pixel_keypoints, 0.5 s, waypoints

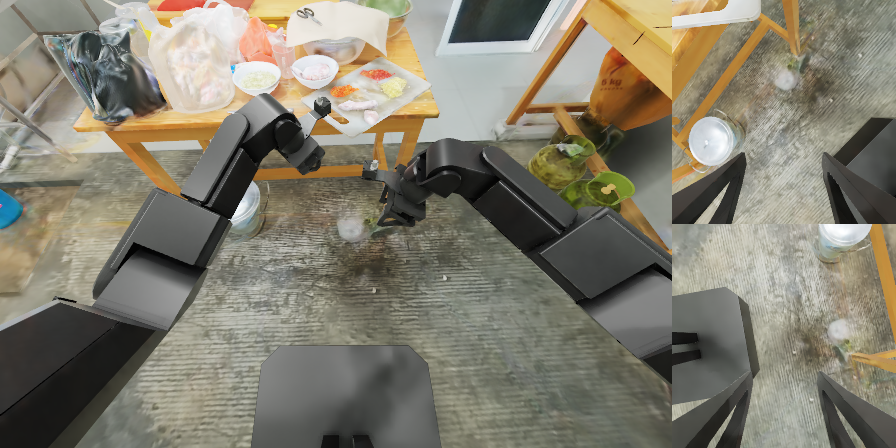R 101 -27 541, -42 39 82, 17 -85 49, 56. L -68 -155 594, 24 13 96, 67 69 -26, 66. Base. Camera 546, 0 -50 -87

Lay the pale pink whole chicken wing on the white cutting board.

R587437500546506497549458503 L449365500484420498458384501 B525500500
